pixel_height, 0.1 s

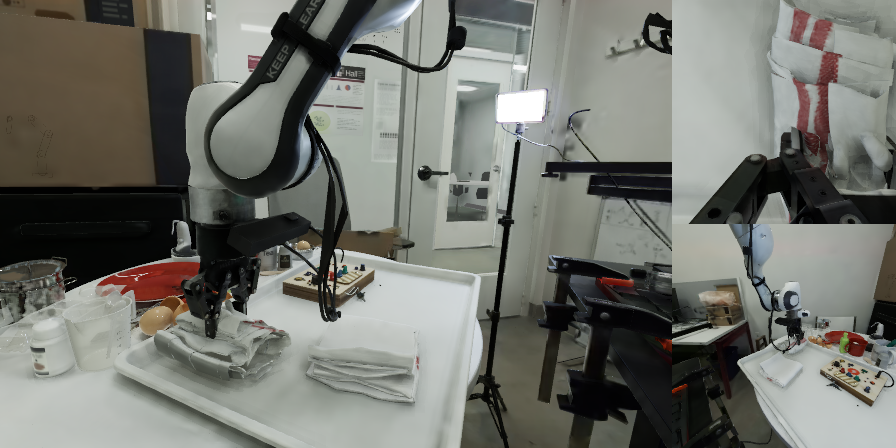R -162 248 460, -2 100 2, -45 1 -89, 49. Camera 303, 0 18 98, 100 -2 0

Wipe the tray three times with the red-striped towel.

R242321050497505499460
